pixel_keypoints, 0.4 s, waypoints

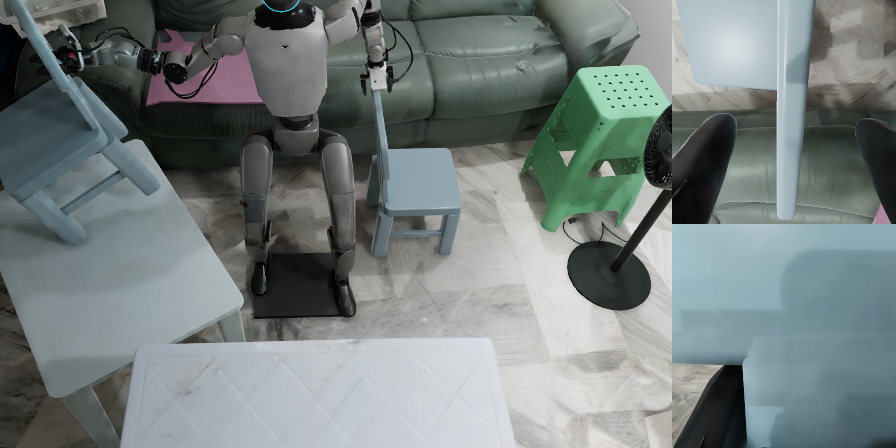R -744 -393 1547, -83 31 -47, -54 -66 52, 46. L 131 -419 1960, 10 61 79, -99 10 5, 68. Camera 2011, 3 -61 -79

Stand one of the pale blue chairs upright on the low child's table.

R291261547247266547244259531 L539256500525305500556300500
